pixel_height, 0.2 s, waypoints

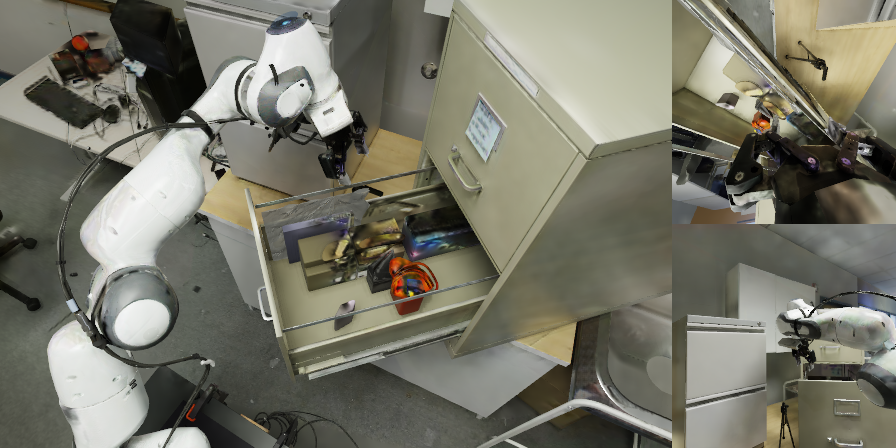R 39 675 644, 35 94 -3, 45 -14 88, 80. Camera 1106, -1 81 59, 100 1 0

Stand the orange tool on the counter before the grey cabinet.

R365189418499516503500
